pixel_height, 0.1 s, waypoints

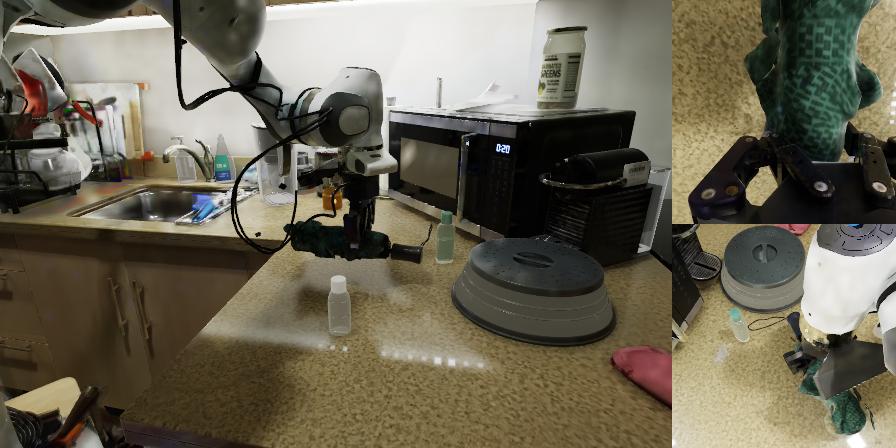R 40 332 775, -1 100 0, 34 0 94, 56. Camera 392, -1 33 94, 100 3 0

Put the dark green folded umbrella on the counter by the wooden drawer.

R372240107500500500461
